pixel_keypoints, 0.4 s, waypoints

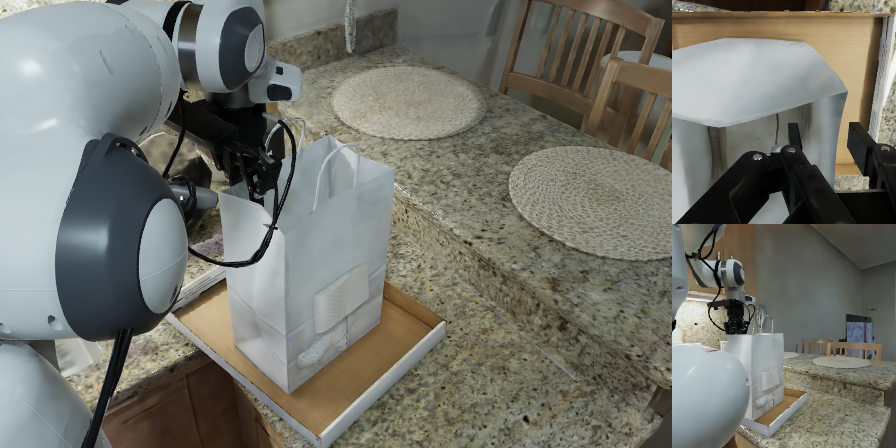R -133 -40 943, 0 78 62, -74 -42 53, 40. Camera 867, 0 -78 -62

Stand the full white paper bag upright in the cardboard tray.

R401313465421435469397413467
